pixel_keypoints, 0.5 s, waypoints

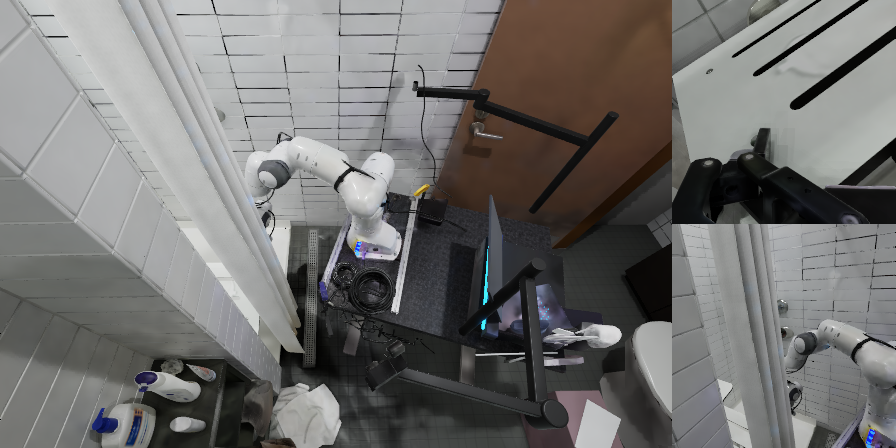R -447 221 1519, -33 94 4, -79 -30 53, 85. Camera 1120, 0 -57 -82

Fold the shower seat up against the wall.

R412533470412576474397563468
